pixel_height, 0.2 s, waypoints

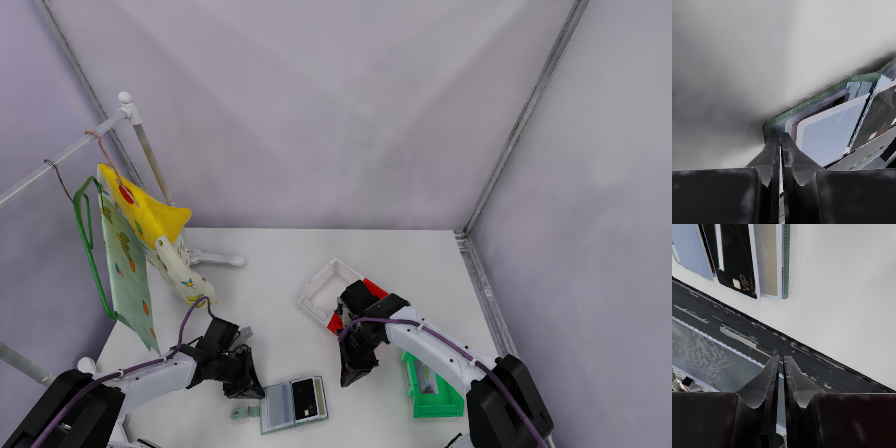R 43 781 238, -41 90 -13, 88 43 19, 3. L -167 878 235, 53 84 10, 82 -54 17, 0. Camera 893, 2 73 68, 100 -3 0

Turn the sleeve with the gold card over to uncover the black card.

R332380087504500498497 L259392014499500502500
